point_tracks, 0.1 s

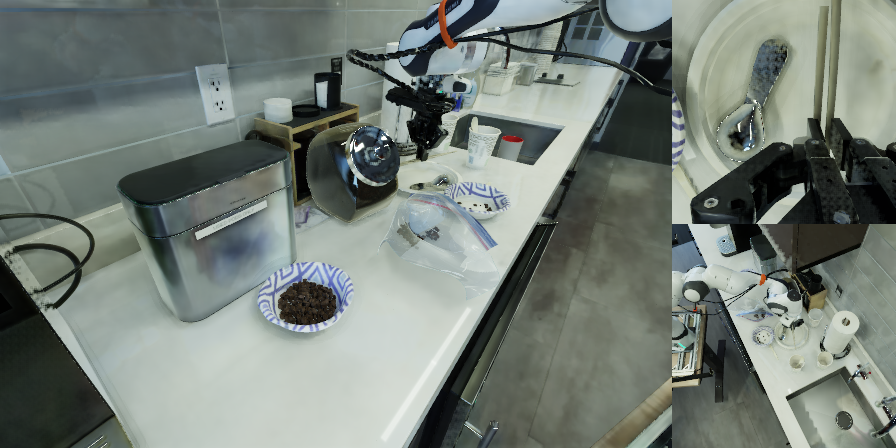R 238 -189 892, 0 84 55, -51 -47 72, 13. Camera 412, 0 -83 -55
0: (429.0, 110.9, 0.826)
1: (426.4, 157.5, 0.880)
2: (418.0, 153.7, 0.904)

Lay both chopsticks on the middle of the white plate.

0: (426.7, 121.1, 0.841)
1: (422.6, 165.6, 0.900)
2: (417.5, 163.1, 0.914)
